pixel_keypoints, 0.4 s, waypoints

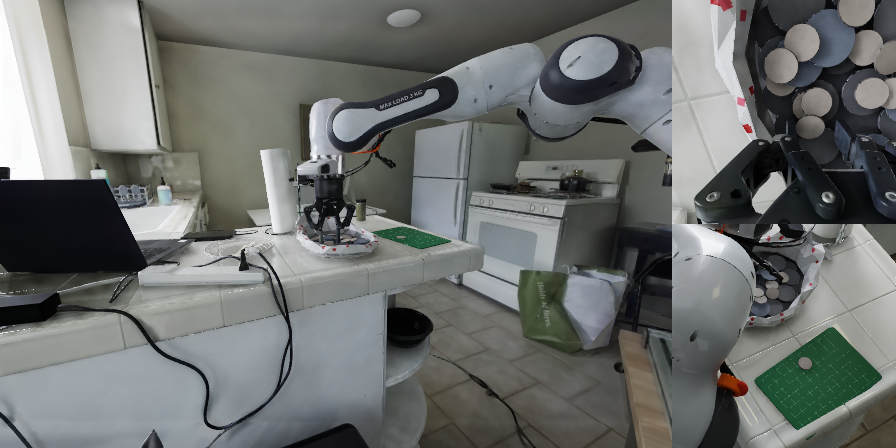R -17 40 759, 2 98 21, 98 -6 18, 42. Camera 237, -2 -98 -21

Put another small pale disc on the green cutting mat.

R491466501482533501502531501
